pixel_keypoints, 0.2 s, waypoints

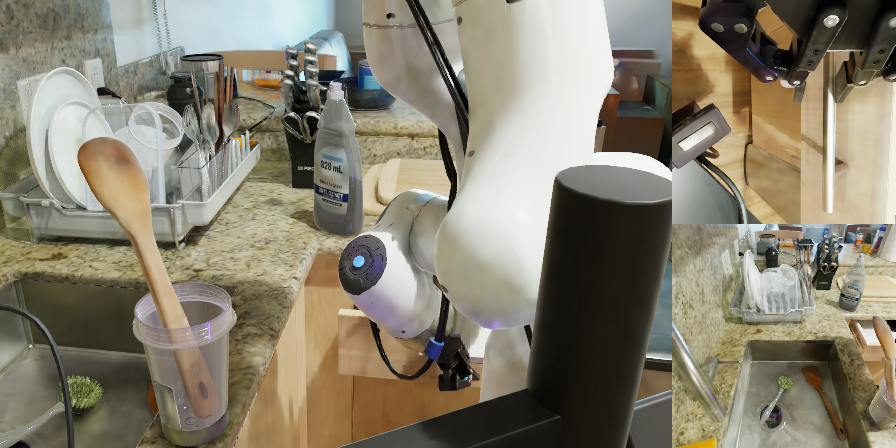R 207 214 978, 52 50 70, 13 -85 51, 34. Camera 644, 0 -92 -39

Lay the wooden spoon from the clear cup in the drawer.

R604663503635729504636683501
